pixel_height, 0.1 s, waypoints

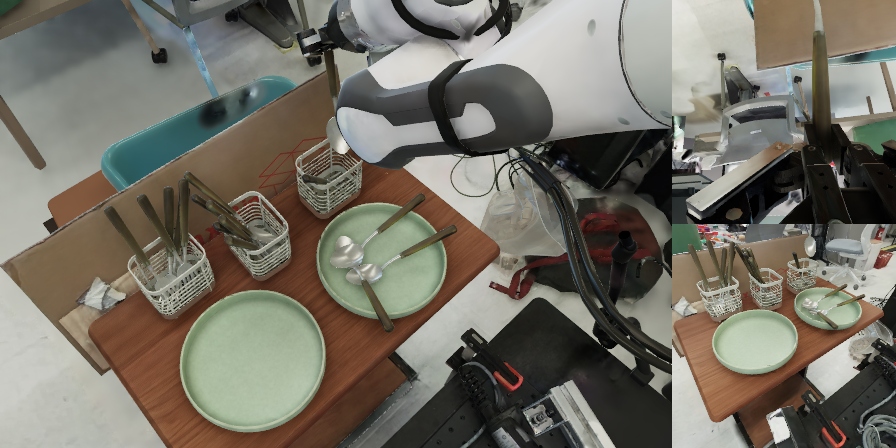R -11 523 649, -31 73 61, -90 -1 -44, 15. Camera 822, 0 84 55, 100 0 0

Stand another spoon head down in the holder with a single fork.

R324041295501499499485
